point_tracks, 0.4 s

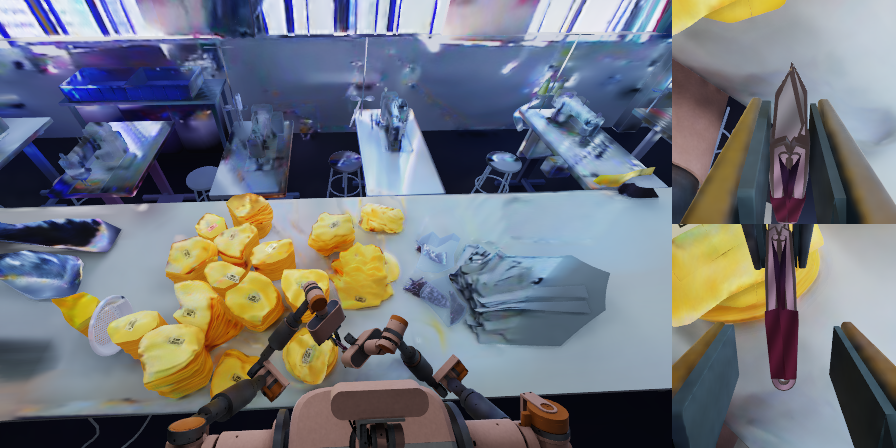R 48 449 1099, -33 37 87, 68 -54 49, 35. L 1 442 1152, 29 80 53, 66 -56 49, 13. Camera 1349, 0 -67 -74
0: (362.7, 347.9, 0.994)
1: (344.2, 354.3, 1.085)
2: (354.2, 343.1, 1.112)
10: (326.6, 320.9, 1.088)
11: (339.1, 337.7, 1.160)
12: (333.2, 344.3, 1.143)

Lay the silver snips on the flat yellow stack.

0: (362.7, 347.8, 0.995)
1: (344.2, 354.3, 1.085)
2: (354.2, 343.0, 1.112)
10: (298.3, 317.7, 1.116)
11: (313.5, 333.0, 1.188)
12: (310.9, 337.5, 1.177)
